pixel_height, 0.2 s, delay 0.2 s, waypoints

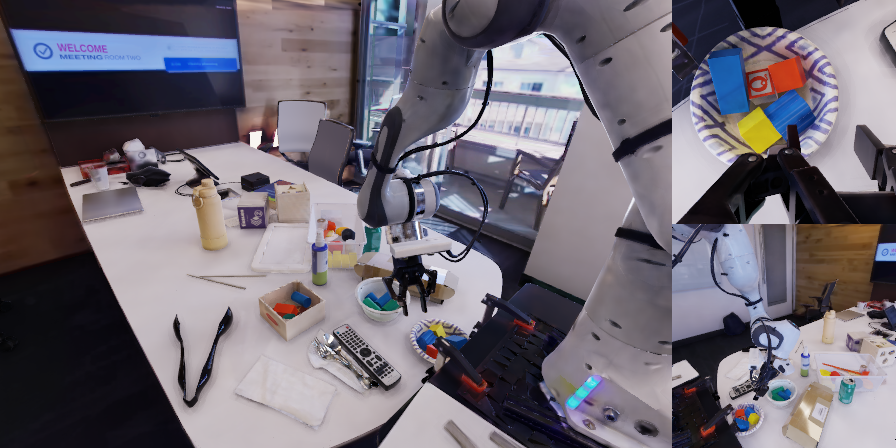R 208 559 625, 17 87 -47, -98 9 -17, 45. Camera 657, 1 46 89, 100 -2 0

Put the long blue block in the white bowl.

R441311108491495496501
